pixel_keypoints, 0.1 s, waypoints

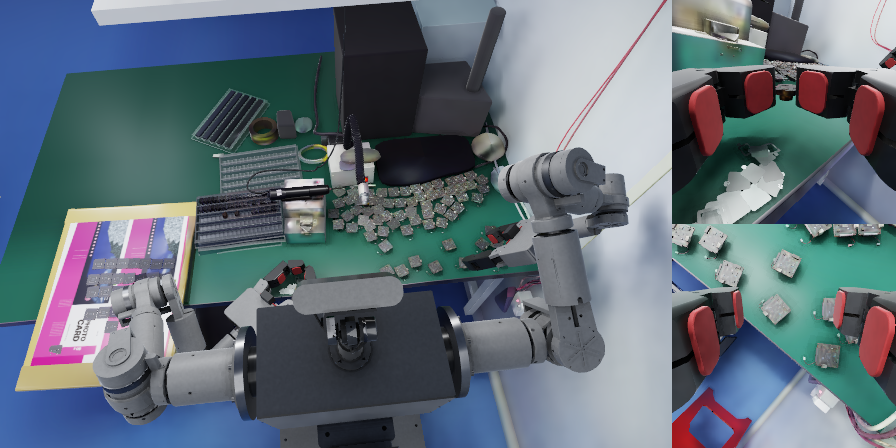R 459 82 1294, -28 19 94, 71 -62 34, 106. L -88 138 1327, 66 -62 41, 73 44 -52, 3. Camera 1284, -2 -50 -87

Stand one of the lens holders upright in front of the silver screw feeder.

R669530500633557501654521499 L458596503484557504481554499
